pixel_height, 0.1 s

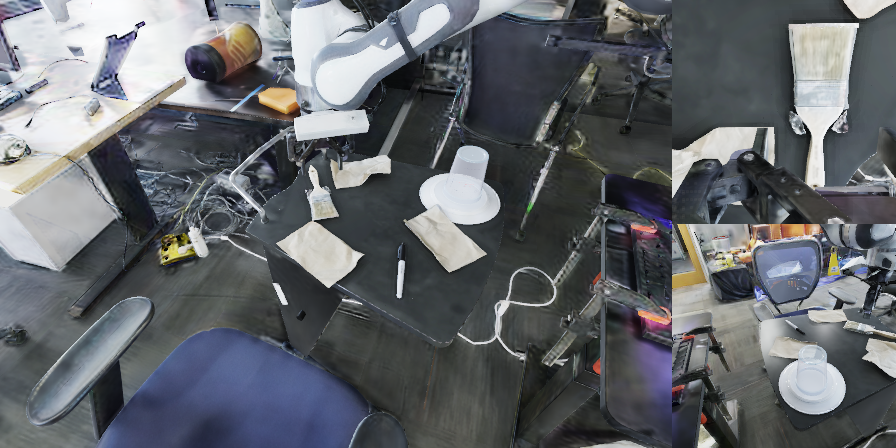R -36 500 697, 0 100 2, -98 1 -21, 81. Camera 586, -1 69 72, 100 1 0

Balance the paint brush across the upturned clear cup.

R320177075497498500499
